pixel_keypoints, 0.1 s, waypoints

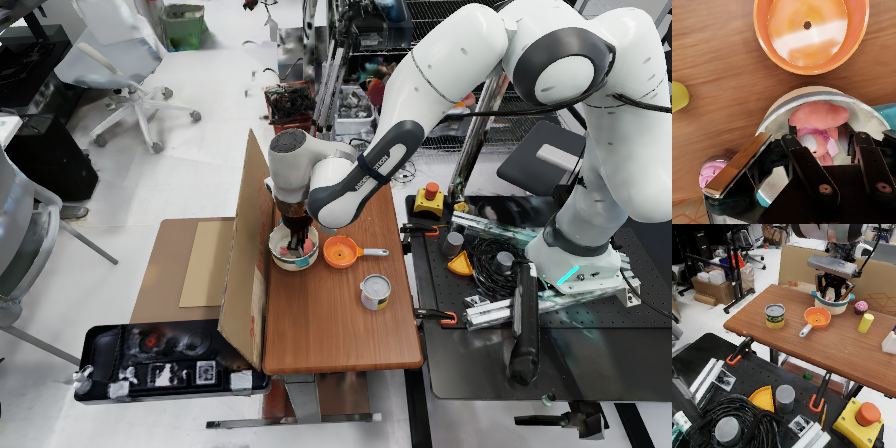R -87 59 970, 0 63 78, -16 77 -62, 44. Camera 824, 0 -63 -78

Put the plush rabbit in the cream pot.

R462489499468528487466540511
